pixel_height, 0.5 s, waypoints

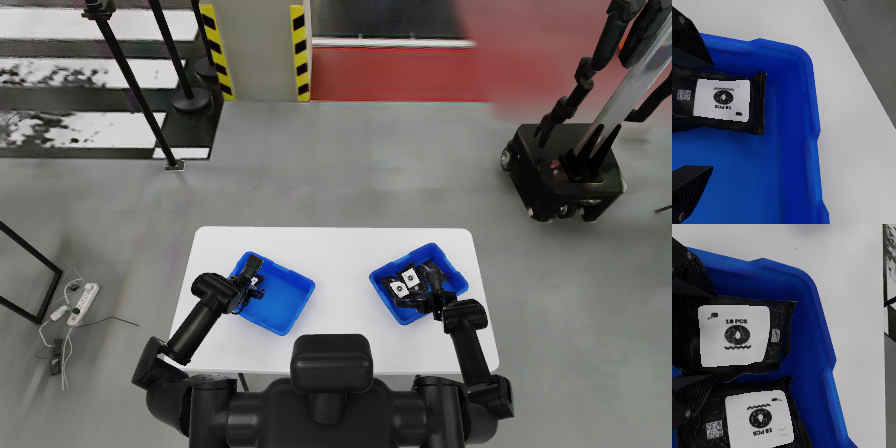R 254 1382 614, -52 71 48, 83 30 46, 66. L -313 1331 637, -2 85 52, 88 27 -40, 85. Camera 1431, 0 82 57, 100 0 0

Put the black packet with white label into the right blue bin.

R401298038500500500461 L247285094500497501499
